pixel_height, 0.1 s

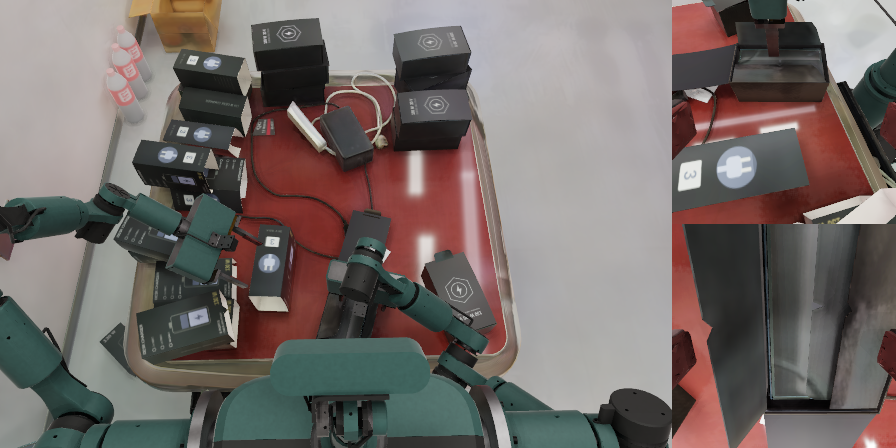R 50 1068 356, -1 100 0, -97 -1 24, 86. L -183 935 394, 74 64 -19, -25 0 -97, 86. Camera 1183, -1 89 46, 100 1 0

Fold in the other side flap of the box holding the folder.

R361301111500500500484 L249262247500500500501
